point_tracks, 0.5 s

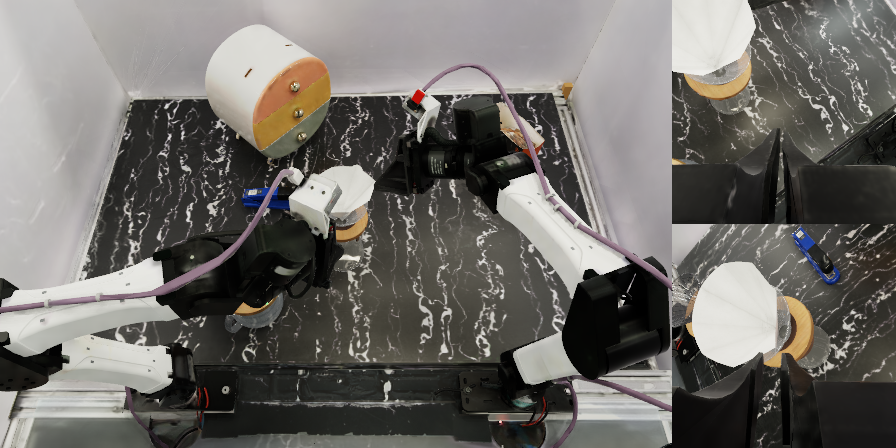R 82 -78 873, -83 -9 55, 54 -38 75, 14. L 2 37 758, 58 -37 73, 81 36 -46, 0. Camera 952, -4 -52 -85
0: (448.3, 182.2, 0.807)
1: (378.3, 182.5, 0.860)
2: (387.3, 176.3, 0.885)
10: (286.1, 284.0, 0.670)
11: (342.9, 250.6, 0.753)
12: (332.3, 245.6, 0.762)

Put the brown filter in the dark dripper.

0: (465.0, 174.6, 0.782)
1: (393.9, 179.4, 0.843)
2: (403.5, 173.4, 0.868)
